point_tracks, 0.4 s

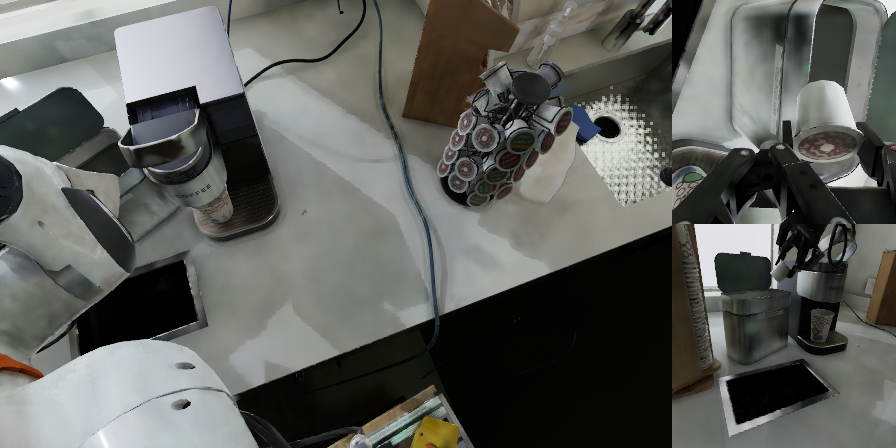R -432 -40 620, -40 -4 91, -61 -74 -30, 49. Camera 860, 0 -36 -93
0: (49.8, 197.3, 0.510)
1: (87.6, 215.2, 0.630)
2: (53.0, 183.0, 0.610)

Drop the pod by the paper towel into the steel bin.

0: (27.4, 170.7, 0.546)
1: (57.8, 181.2, 0.661)
2: (43.8, 167.5, 0.651)
